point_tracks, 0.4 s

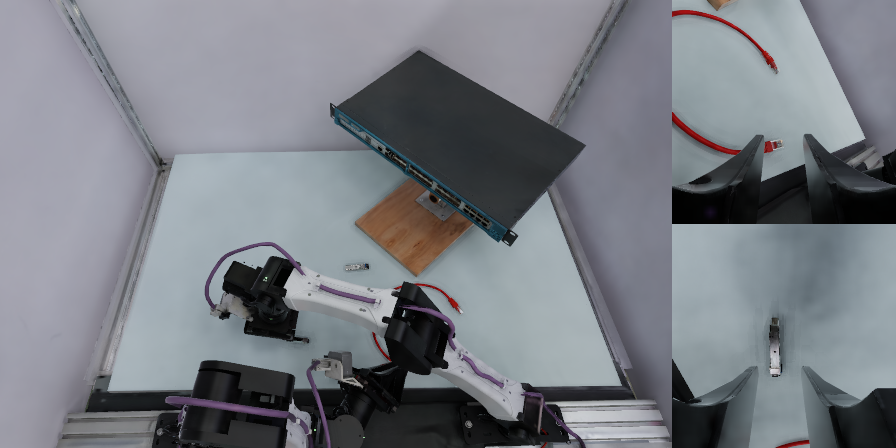R -105 232 898, -16 54 83, 11 -82 56, 33. L 117 282 806, 51 -70 50, 59 -15 -80, 29. Camera 925, -3 -56 -83
0: (291.8, 309.6, 0.799)
1: (286.0, 341.5, 0.884)
2: (290.2, 318.0, 0.913)
10: (366.3, 424.3, 0.745)
11: (404.1, 368.6, 0.786)
12: (386.6, 365.3, 0.826)

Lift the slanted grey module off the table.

0: (293.6, 313.7, 0.797)
1: (289.6, 345.8, 0.881)
2: (293.5, 322.0, 0.911)
10: (365.3, 421.2, 0.757)
11: (400.9, 365.7, 0.803)
12: (382.5, 362.8, 0.841)
